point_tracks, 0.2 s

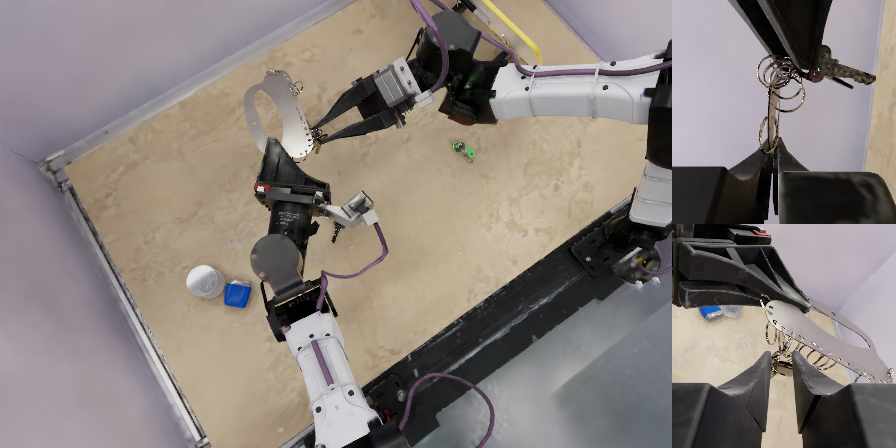R -18 -136 614, -84 52 -15, -48 -85 -23, 18. L -85 -113 603, 12 -97 21, 5 22 97, 2. Camera 809, 0 -24 -97
0: (390.7, 93.7, 0.633)
1: (330.2, 143.6, 0.619)
2: (317.6, 120.2, 0.610)
10: (264.2, 226.5, 0.577)
11: (279.0, 149.0, 0.613)
12: (276.1, 142.9, 0.592)

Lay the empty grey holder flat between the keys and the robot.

0: (389.1, 89.2, 0.636)
1: (330.5, 139.4, 0.620)
2: (321.8, 123.9, 0.610)
10: (263.2, 226.2, 0.573)
11: (279.7, 148.0, 0.608)
12: (277.2, 142.4, 0.588)
